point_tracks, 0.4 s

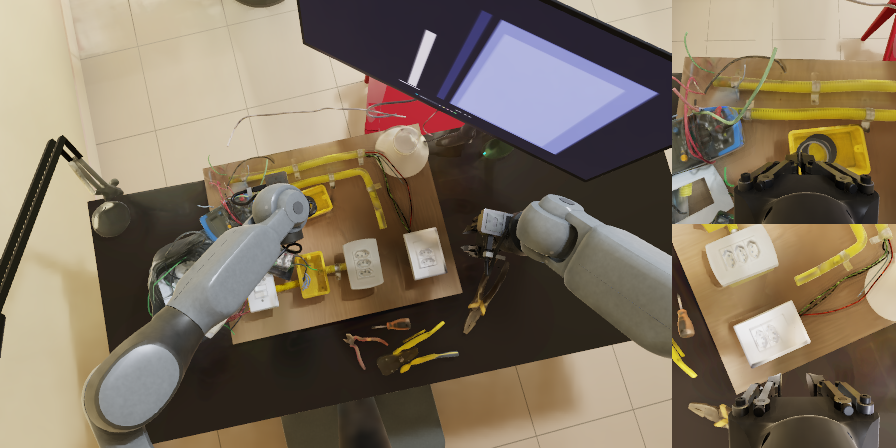R 287 36 955, -14 11 98, 18 -98 13, 33. L -109 -44 1038, -7 -10 99, 97 -25 4, 6. Camera 1111, 0 -13 -99
0: (492.1, 235.7, 0.837)
1: (463.4, 251.8, 0.952)
2: (466.7, 228.6, 0.959)
10: (288.7, 209.2, 0.919)
11: (295.9, 204.6, 1.039)
12: (285.6, 207.2, 1.038)

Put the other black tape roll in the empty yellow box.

0: (492.1, 235.7, 0.837)
1: (463.4, 251.8, 0.952)
2: (466.6, 228.5, 0.959)
10: (299.5, 203.9, 0.929)
11: (303.2, 200.6, 1.049)
12: (295.5, 203.5, 1.048)
